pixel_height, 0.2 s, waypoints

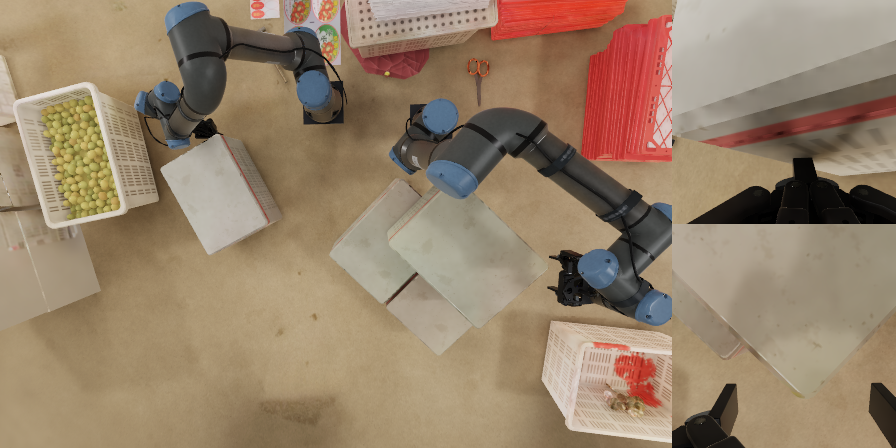R 517 1099 -275, -24 97 0, -2 0 100, 87. L -648 1465 173, 62 71 -33, -77 50 -39, 0. Camera 1617, -11 99 -13, 99 11 0

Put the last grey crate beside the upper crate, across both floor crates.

R551272518500500500501 L223138153500503500499
